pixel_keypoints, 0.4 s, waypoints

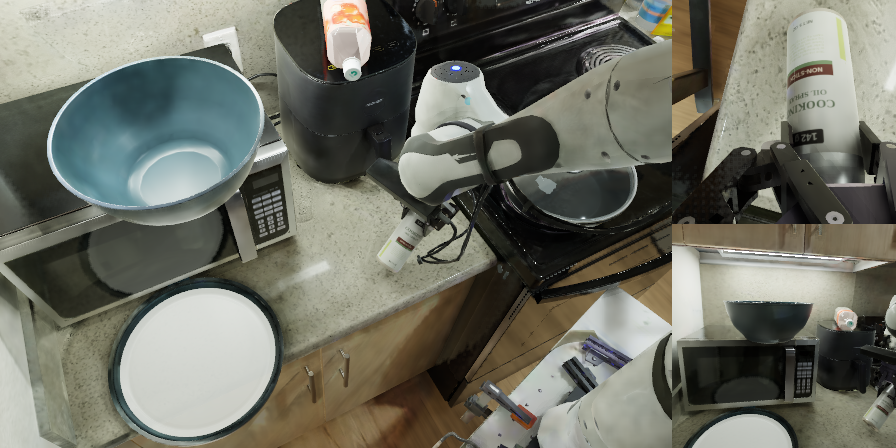R 156 -3 988, -3 62 78, -70 -57 42, 49. Camera 912, 0 -57 -82

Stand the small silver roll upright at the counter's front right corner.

R605452470620489496609476479
